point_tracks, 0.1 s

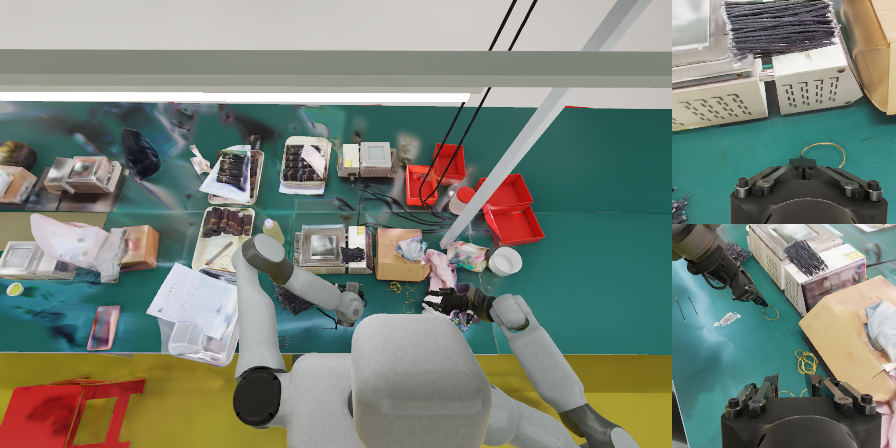R 317 263 1164, -57 7 82, 47 -79 40, 32. L 67 261 1332, 8 -6 99, 99 15 -7, 1. Camera 1330, 0 -44 -90
0: (454.3, 302.0, 1.066)
1: (422.3, 304.1, 1.154)
2: (427.6, 291.4, 1.174)
10: (351.4, 296.1, 1.213)
11: (355.1, 288.3, 1.331)
12: (350.0, 287.5, 1.333)

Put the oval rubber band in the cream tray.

0: (454.3, 302.0, 1.066)
1: (422.4, 304.2, 1.154)
2: (427.6, 291.4, 1.174)
10: (349.5, 294.8, 1.185)
11: (353.4, 287.0, 1.304)
12: (348.5, 286.1, 1.305)
